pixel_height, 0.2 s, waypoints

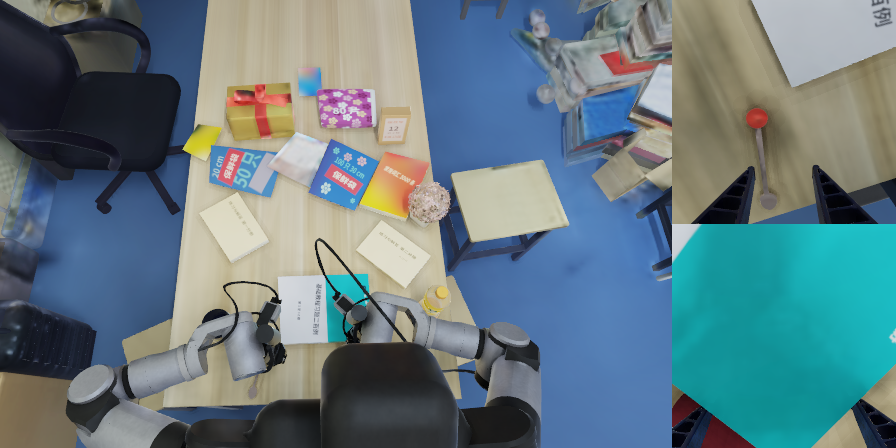R 65 1253 228, -15 98 14, 69 0 72, 90. L -180 1161 157, 5 99 13, 95 -1 -31, 39. Camera 1275, -1 92 40, 100 1 0

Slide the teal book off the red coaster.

R354323024501500500499 L268352115500500500501
